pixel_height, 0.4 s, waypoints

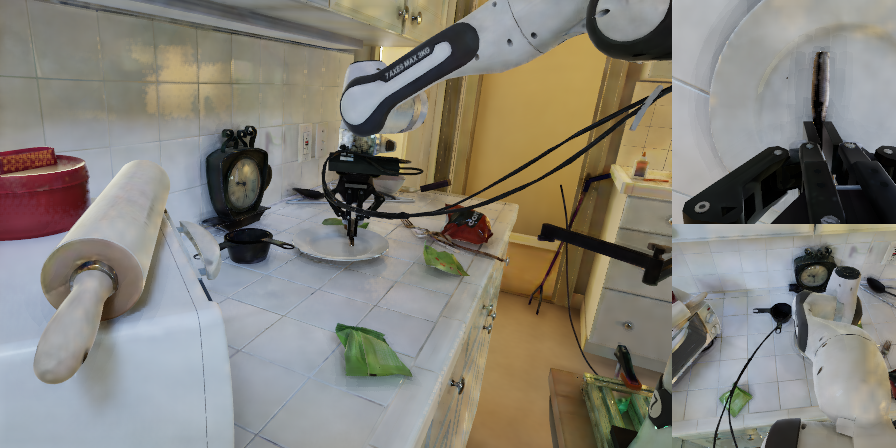R 52 310 920, -1 100 0, -100 -1 1, 9. Camera 360, 2 31 95, 100 -6 0

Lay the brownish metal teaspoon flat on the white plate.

R340239029499500499491
